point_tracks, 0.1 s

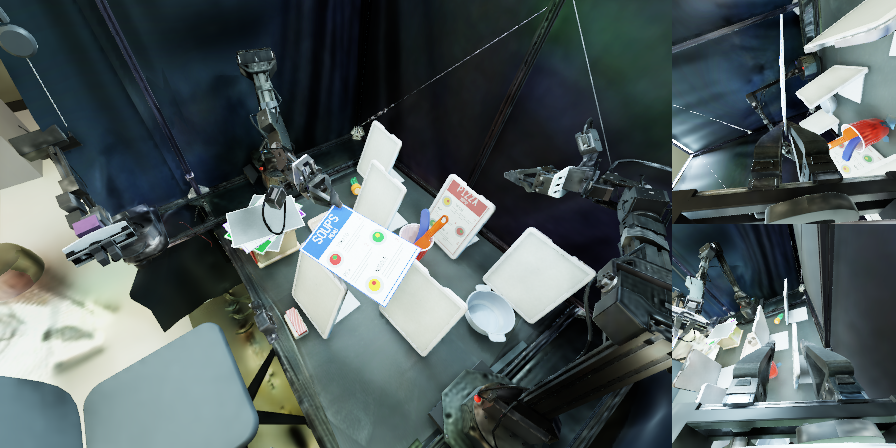R 430 -121 690, -60 -36 72, 80 -17 58, 35. L 6 -42 634, 63 67 -39, 13 40 91, 1. Camera 772, 0 -64 -77
0: (573.1, 187.2, 0.605)
1: (508.8, 174.8, 0.674)
2: (518.8, 173.2, 0.706)
10: (306.7, 172.4, 0.681)
11: (339.1, 207.2, 0.644)
12: (338.0, 202.7, 0.625)

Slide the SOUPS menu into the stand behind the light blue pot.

0: (538.0, 175.3, 0.626)
1: (476.5, 170.0, 0.673)
2: (481.3, 169.9, 0.717)
10: (306.7, 172.4, 0.681)
11: (339.1, 207.0, 0.643)
12: (338.0, 202.8, 0.625)
